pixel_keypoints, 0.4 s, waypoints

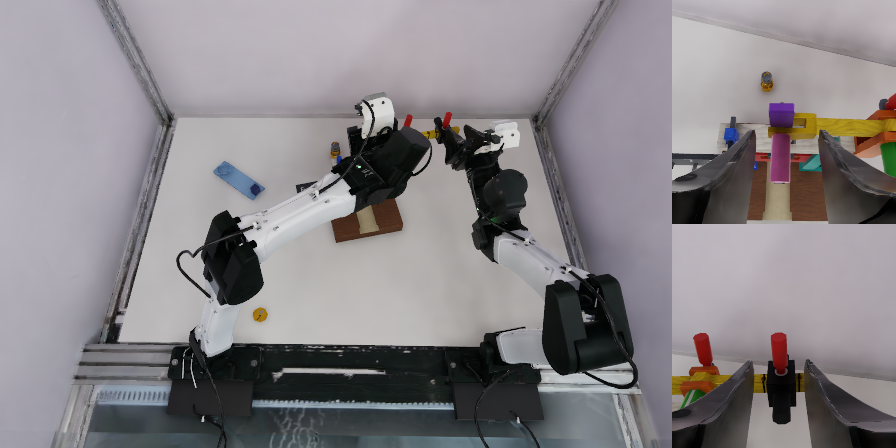R 257 -196 876, -20 -96 22, 98 -17 13, 35. L 66 -175 890, -19 -70 69, 97 -23 3, 43. Camera 990, -1 -49 -87

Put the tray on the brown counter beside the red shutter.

R638440500610363500635357500 L547437490544378491519388492
